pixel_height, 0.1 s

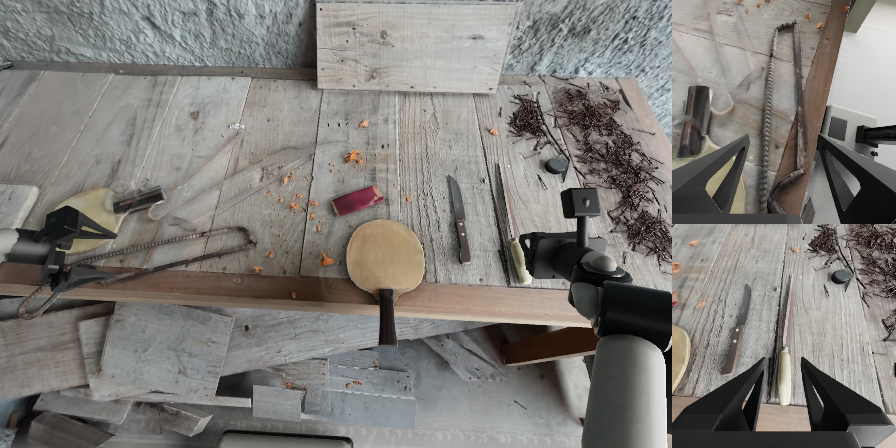R 344 543 263, -1 71 71, 100 0 1, 42. L -441 573 254, 65 74 18, 27 0 -96, 83. Base. Camera 624, -2 88 48, 100 2 0

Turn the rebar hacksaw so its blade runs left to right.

R536240081500500500501 L110257047500500501501 B500500500
